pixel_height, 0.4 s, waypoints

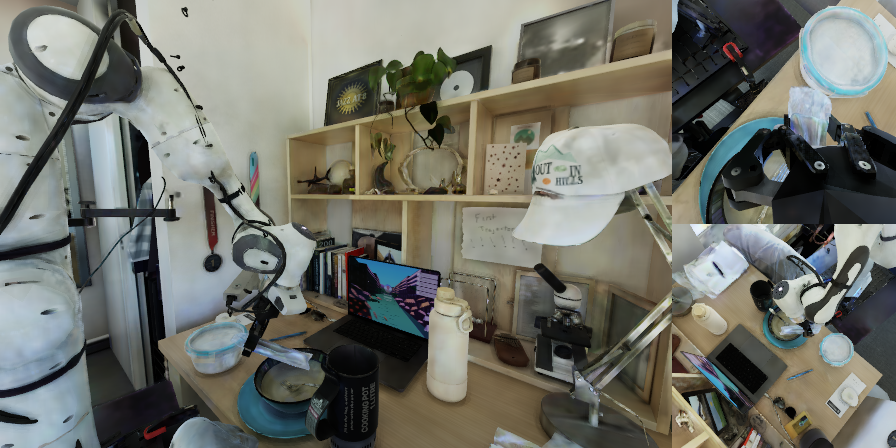R -224 393 655, -44 89 13, 2 -13 99, 53. Camera 500, 0 12 99, 100 1 0

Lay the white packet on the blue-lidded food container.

R204322134479501480460
